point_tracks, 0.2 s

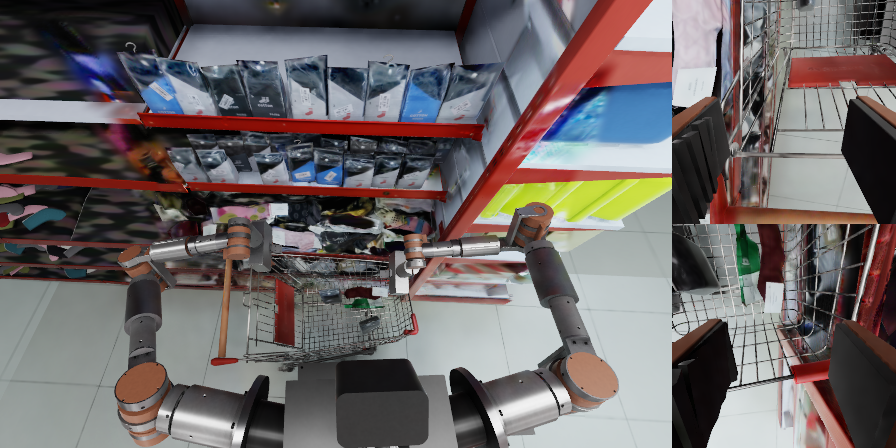R 209 204 1162, -10 30 95, 3 -95 30, 40. L -226 109 1044, 9 38 92, 4 92 -39, 49. Camera 1538, 0 -48 -88
0: (399.6, 272.6, 1.048)
1: (390.5, 285.0, 1.153)
2: (390.2, 269.2, 1.171)
10: (259.5, 244.4, 0.933)
11: (270.2, 265.2, 1.030)
12: (271.0, 245.9, 1.057)

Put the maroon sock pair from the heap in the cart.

0: (401.8, 272.1, 1.040)
1: (392.3, 284.6, 1.145)
2: (392.0, 268.6, 1.163)
10: (259.5, 244.3, 0.933)
11: (270.2, 265.3, 1.030)
12: (271.0, 245.8, 1.057)
